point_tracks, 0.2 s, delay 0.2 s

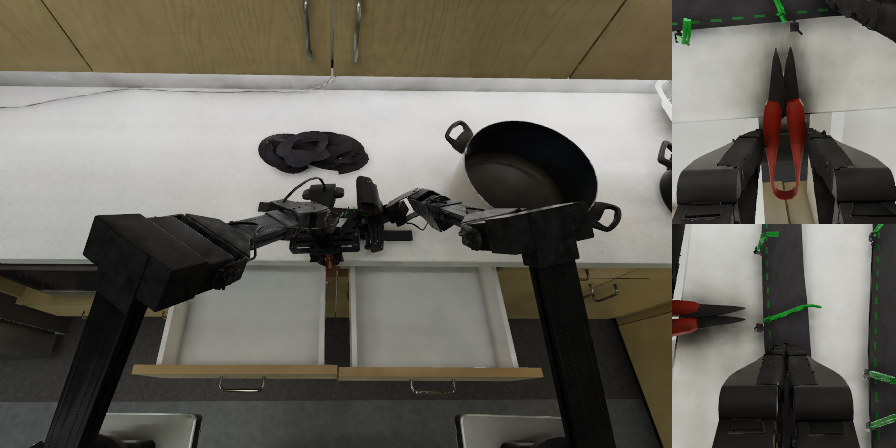R 16 20 836, -76 31 57, -1 -88 47, 0. L -15 88 800, 11 48 87, 99 -5 -10, 24. Camera 766, 1 -46 -89
0: (383.1, 216.3, 0.767)
1: (342.4, 235.6, 0.831)
2: (342.3, 228.4, 0.841)
10: (321.9, 239.0, 0.695)
11: (338.7, 260.9, 0.798)
12: (320.5, 261.6, 0.802)

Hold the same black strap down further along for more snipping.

0: (383.6, 218.2, 0.770)
1: (343.6, 238.2, 0.835)
2: (343.4, 231.0, 0.844)
10: (307.3, 237.0, 0.687)
11: (327.0, 258.8, 0.789)
12: (308.4, 259.7, 0.794)
